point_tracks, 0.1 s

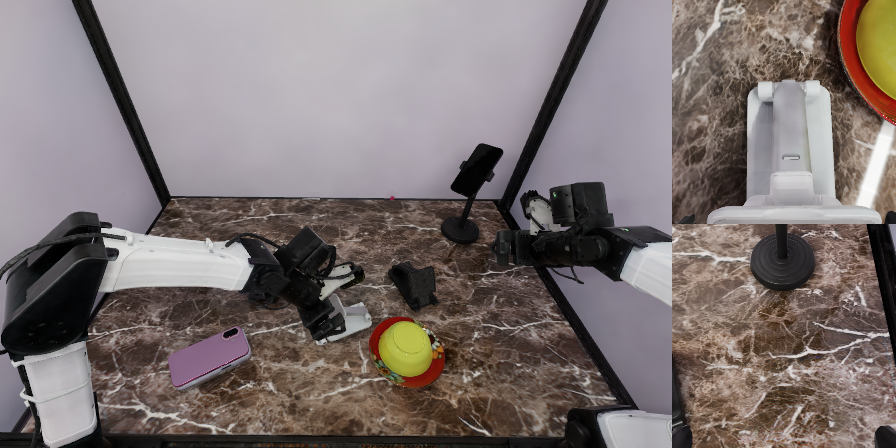R 381 52 679, 0 8 100, 100 2 0, 94. L -10 188 691, 48 51 71, 39 60 -70, 94. Camera 660, 1 -76 -65
0: (555.9, 248.1, 0.559)
1: (489.9, 248.1, 0.679)
2: (543.9, 249.2, 0.679)
10: (300.3, 291.0, 0.606)
11: (342.2, 333.9, 0.651)
12: (321.9, 291.6, 0.731)

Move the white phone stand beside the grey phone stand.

0: (555.9, 248.1, 0.559)
1: (489.7, 248.1, 0.679)
2: (544.2, 249.2, 0.679)
10: (301.0, 291.5, 0.606)
11: (343.1, 334.2, 0.652)
12: (322.4, 291.7, 0.732)
